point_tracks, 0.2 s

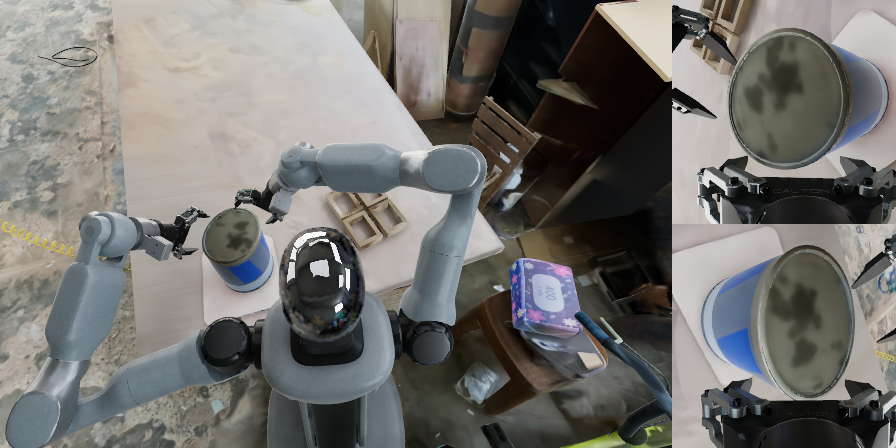R -250 -24 1063, -58 36 73, -80 -43 -42, 100. L -375 25 1034, 33 1 94, -40 91 13, 101. Camera 1937, -1 -52 -86
0: (268.6, 199.0, 0.975)
1: (268.6, 224.7, 1.088)
2: (231.6, 206.6, 1.038)
10: (172.3, 233.5, 0.921)
11: (196.9, 251.8, 1.043)
12: (211.8, 213.4, 1.026)

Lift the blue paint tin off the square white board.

0: (268.0, 203.4, 0.984)
1: (268.0, 228.9, 1.096)
2: (231.1, 210.8, 1.046)
10: (176.8, 235.7, 0.933)
11: (200.6, 253.9, 1.054)
12: (215.6, 215.9, 1.039)
